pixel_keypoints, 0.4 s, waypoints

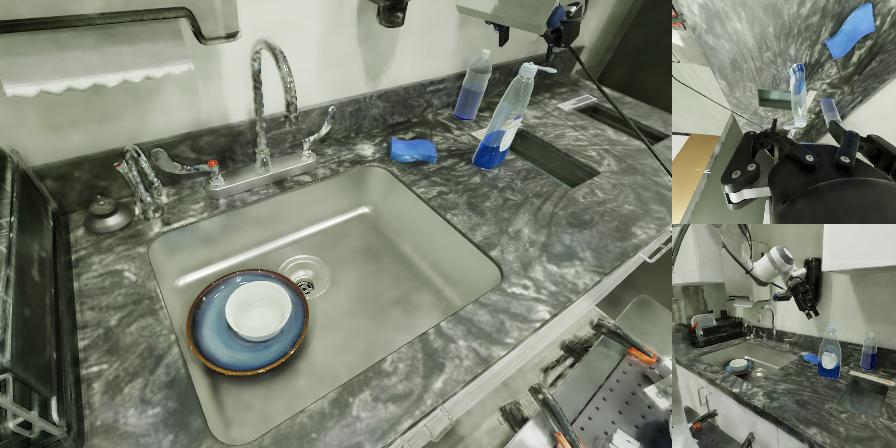R 343 -311 639, 37 37 85, -64 -56 52, 88. Camera 479, 7 -71 -70

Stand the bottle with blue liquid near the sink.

R686232687706314665661285653
